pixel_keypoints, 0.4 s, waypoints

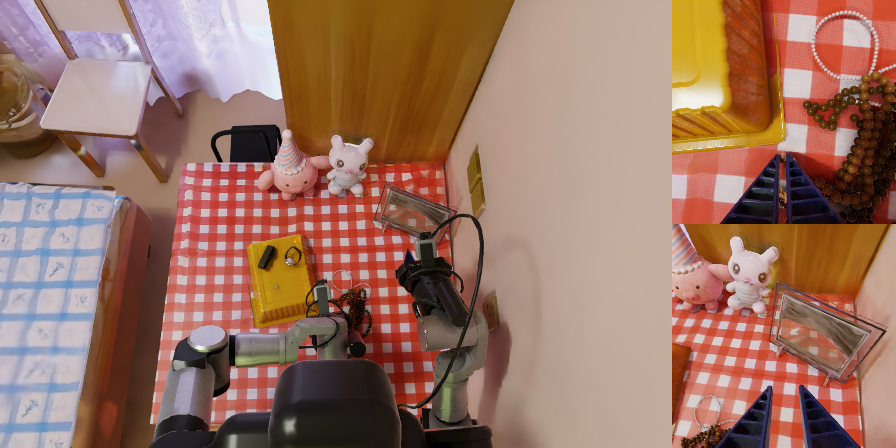R 187 64 1144, -14 -54 83, 98 -18 5, 24. L -25 256 1314, -6 -8 99, 99 -13 5, 8. Camera 1334, -1 -38 -93

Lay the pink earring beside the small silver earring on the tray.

R592587500567542500587537500 L493655488495634489488636489
